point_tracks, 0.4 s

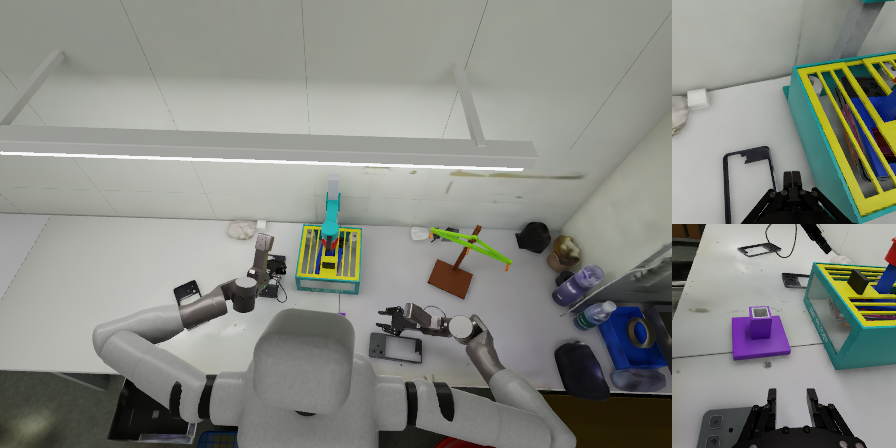R 148 310 1190, -86 2 51, 24 -86 45, 32. L -190 128 1264, 29 -27 92, 95 22 -24, 0. Camera 1235, 1 -57 -82
0: (417.2, 323.4, 1.129)
1: (379.8, 326.9, 1.178)
2: (382.8, 311.4, 1.201)
10: (264.9, 274.6, 1.154)
11: (283.9, 261.6, 1.261)
12: (278.6, 260.2, 1.266)

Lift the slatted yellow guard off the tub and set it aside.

0: (408.3, 309.1, 1.129)
1: (371.3, 313.3, 1.178)
2: (374.3, 297.8, 1.201)
10: (270.7, 278.2, 1.140)
11: (292.0, 261.7, 1.239)
12: (286.8, 259.9, 1.245)
